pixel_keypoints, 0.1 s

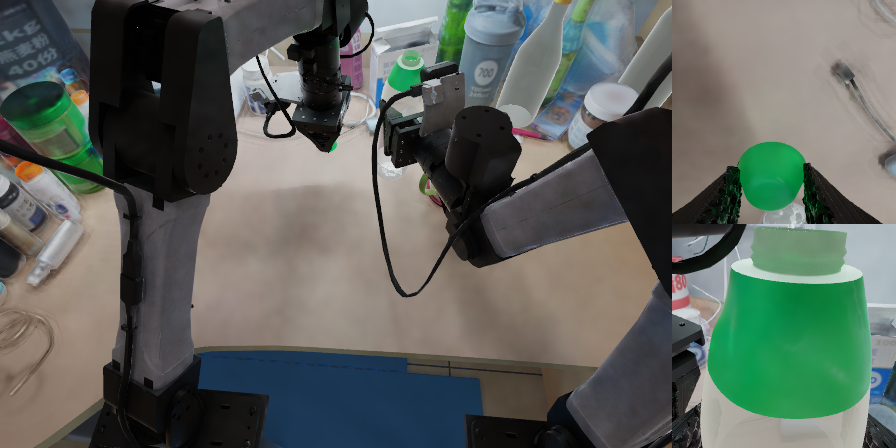R 98 -176 574, -33 -76 55, 94 -30 15, 60. L -15 -141 651, 5 49 87, 23 -85 46, 33. Camera 557, -4 -55 -84

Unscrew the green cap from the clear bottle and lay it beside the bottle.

R606415523554339530580330519 L500295553505375529502387553
